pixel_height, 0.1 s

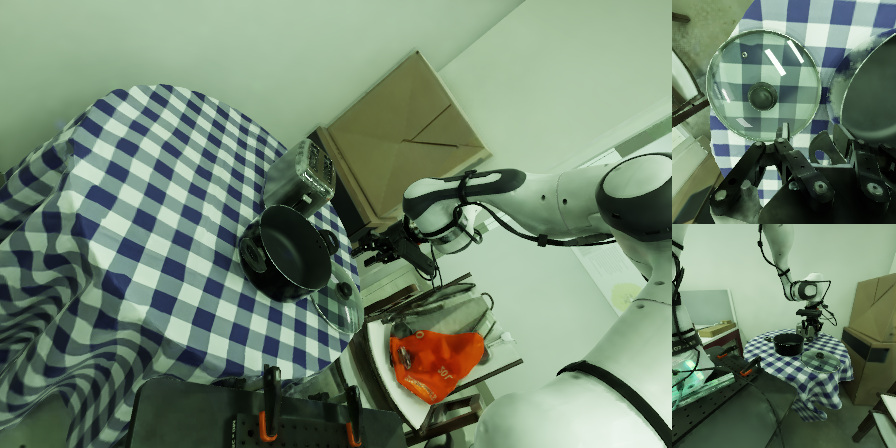R 582 455 695, -2 100 2, -99 -2 -14, 55. Camera 621, 48 45 75, 68 -73 0

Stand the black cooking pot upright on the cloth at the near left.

R356258172497505499495
